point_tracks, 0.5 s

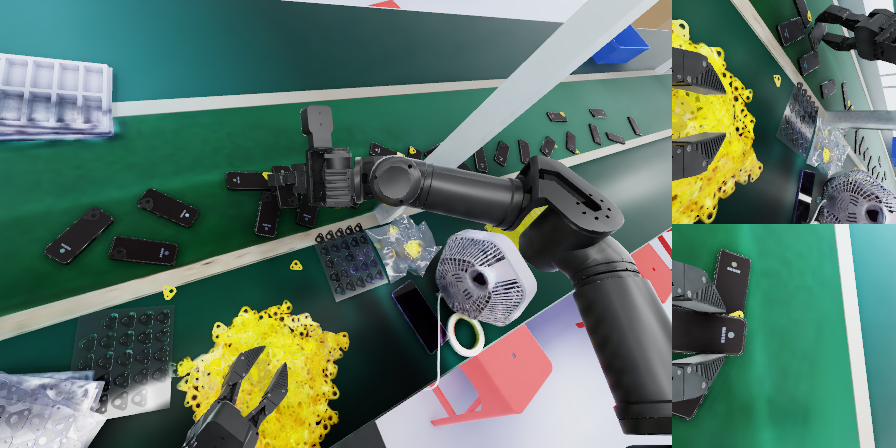R -117 -105 753, -52 -10 85, 85 -14 50, 47. L -117 243 572, 27 -34 90, 77 64 1, 42. Camera 691, 34 -40 -85
0: (308.4, 177.5, 0.651)
1: (271.4, 179.7, 0.736)
2: (298.5, 177.7, 0.770)
10: (231.5, 423.0, 0.464)
11: (283.0, 373.4, 0.573)
12: (255.7, 351.1, 0.572)

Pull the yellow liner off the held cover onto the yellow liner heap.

0: (312.2, 166.9, 0.668)
1: (285.0, 169.1, 0.765)
2: (293.9, 168.3, 0.776)
10: (236.0, 407.9, 0.469)
11: (285.2, 356.9, 0.577)
12: (256.5, 336.7, 0.574)
